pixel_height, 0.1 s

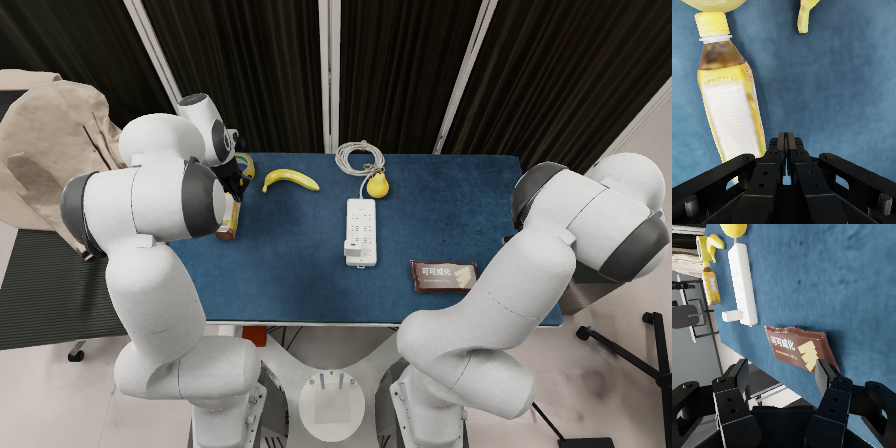R 479 981 498, -85 53 3, 52 84 -14, 60. L -282 1001 673, 15 97 -17, 98 -17 -12, 1. Camera 1118, 1 87 50, 100 -1 0

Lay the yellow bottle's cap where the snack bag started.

R510248133500500500499 L233194109492496509541
